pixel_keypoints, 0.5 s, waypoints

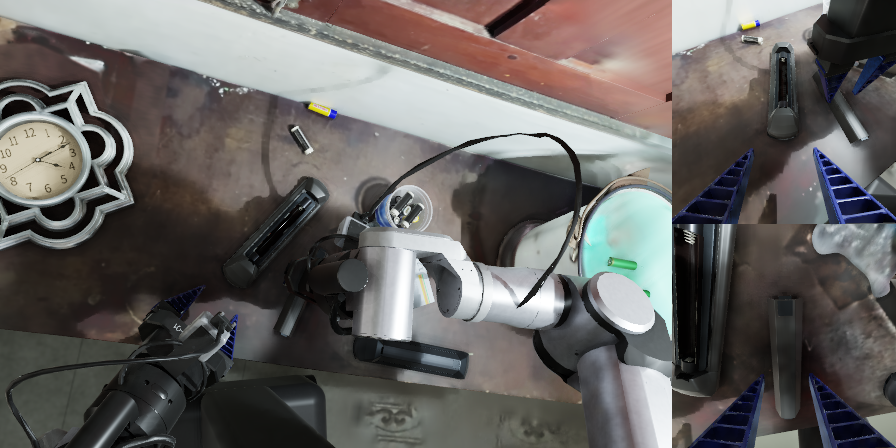R -47 108 862, -34 9 94, 85 45 27, 47. L -168 115 769, 33 -53 78, 70 69 18, 62. Camera 866, 33 -9 -94

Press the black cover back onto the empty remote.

R491605524449587521487614521 L334714500404651500360590499
